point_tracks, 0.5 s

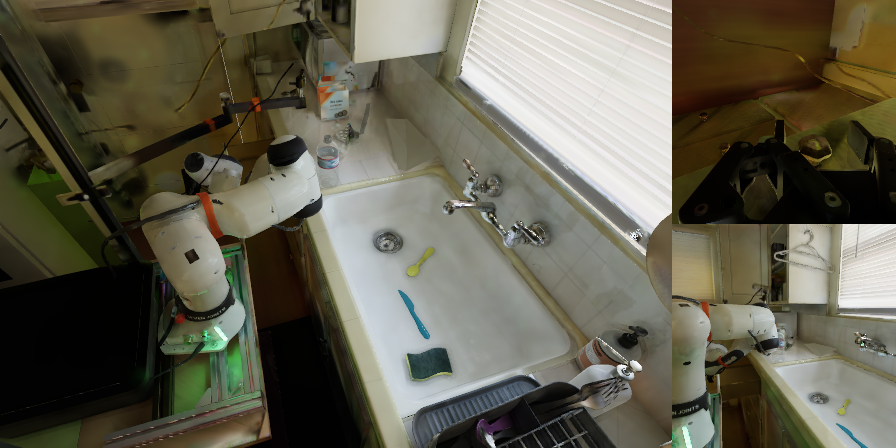R -469 -148 1457, -5 15 99, -26 -96 13, 58. Camera 1008, 0 -67 -74
0: (214.9, 180.6, 1.339)
1: (225.2, 197.2, 1.453)
2: (221.1, 179.6, 1.462)

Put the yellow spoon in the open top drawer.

0: (215.2, 180.7, 1.337)
1: (225.5, 197.3, 1.451)
2: (221.5, 179.7, 1.461)
